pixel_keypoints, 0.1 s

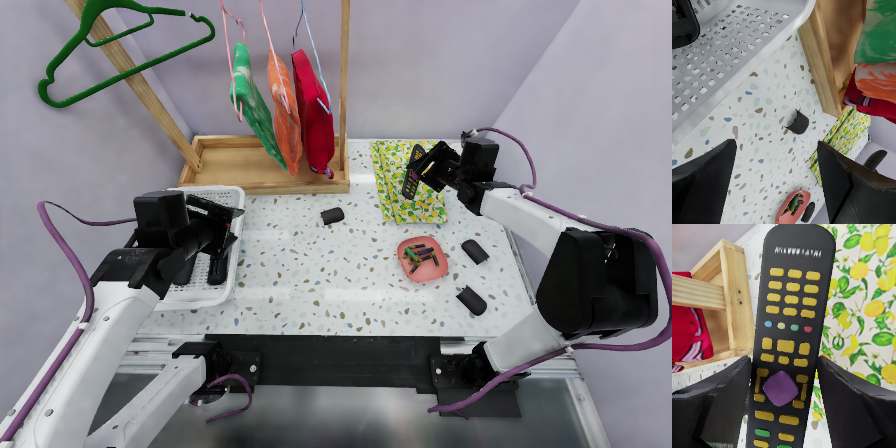R 238 -156 718, -27 -50 82, 75 42 51, 52. L -247 2 591, -1 -30 95, 34 -90 -28, 69. Camera 703, 0 -47 -88

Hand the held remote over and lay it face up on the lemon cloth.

R611435529583417554591423519 L371518528393477537383523513
